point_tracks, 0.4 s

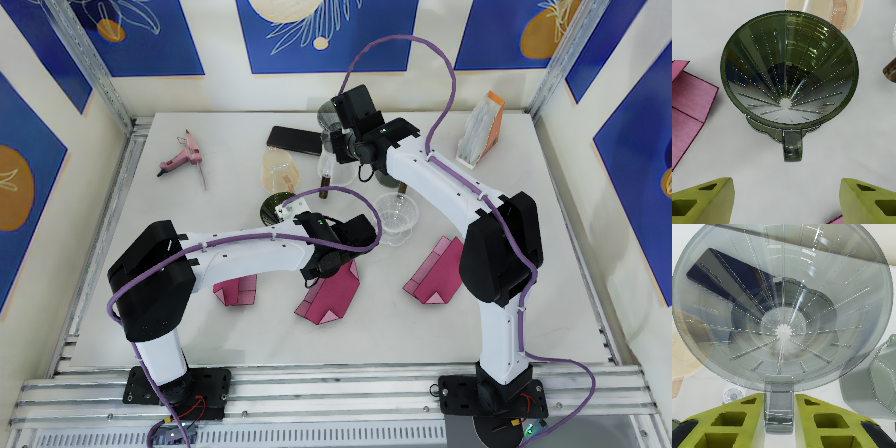R 27 -177 871, -17 -23 96, 97 -23 12, 13. L -77 28 848, -31 -19 93, 87 -45 20, 52. Camera 851, -1 -52 -86
0: (361.3, 144.6, 0.756)
1: (341.2, 144.1, 0.869)
2: (355.9, 141.0, 0.873)
10: (314.3, 251.5, 0.736)
11: (314.7, 229.5, 0.855)
12: (284.4, 245.0, 0.840)

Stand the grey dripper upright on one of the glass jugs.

0: (359.1, 149.1, 0.777)
1: (341.4, 149.5, 0.891)
2: (349.9, 147.4, 0.894)
10: (321.2, 254.0, 0.735)
11: (316.7, 234.2, 0.854)
12: (287.3, 249.7, 0.835)
